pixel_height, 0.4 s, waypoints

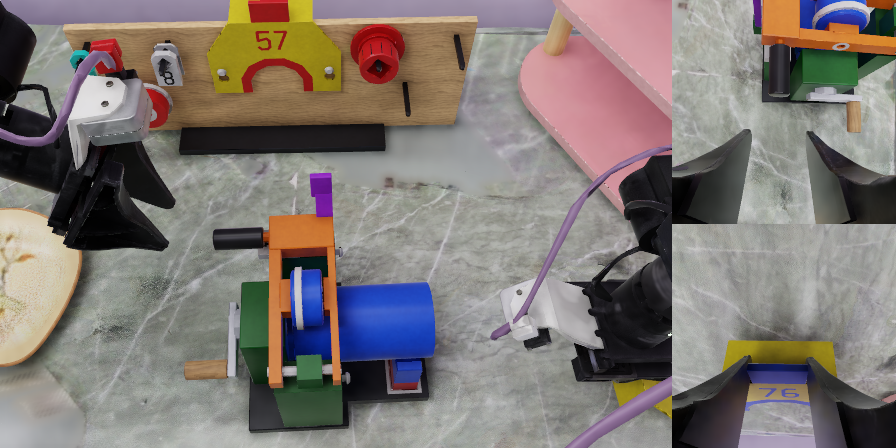R 276 632 220, -21 98 -3, -8 1 100, 44. L -167 501 306, 84 54 -2, 4 -10 -99, 45. Camera 706, -1 86 51, 100 1 0

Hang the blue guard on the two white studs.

R553311154492502550486 L159217205500500500501
